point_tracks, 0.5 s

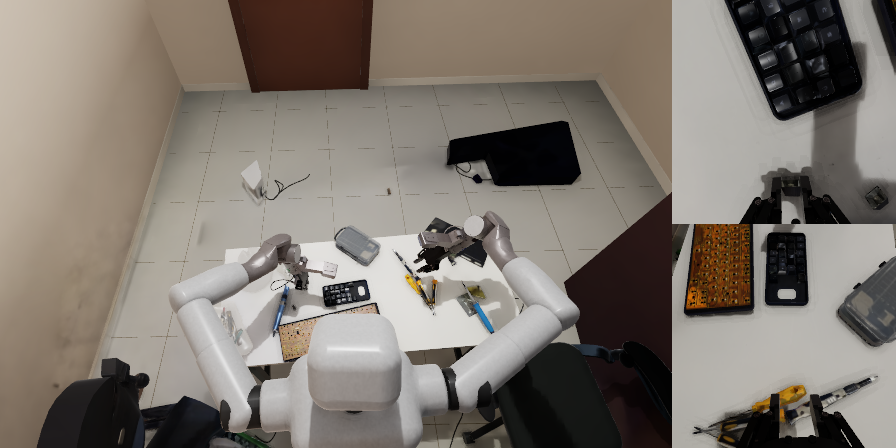R 286 144 1285, -59 52 62, -16 -82 54, 28. L -112 225 1371, 17 56 81, -18 83 -53, 17. Camera 1296, -2 -54 -84
0: (445.4, 249.0, 1.211)
1: (420.7, 271.9, 1.272)
2: (416.8, 259.6, 1.298)
10: (297.4, 270.1, 1.274)
11: (304.6, 289.5, 1.362)
12: (306.8, 280.4, 1.381)

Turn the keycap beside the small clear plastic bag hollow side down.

0: (445.4, 249.0, 1.211)
1: (420.8, 271.9, 1.272)
2: (416.8, 259.5, 1.298)
10: (311.9, 272.9, 1.269)
11: (305.8, 288.9, 1.363)
12: (307.8, 281.6, 1.378)
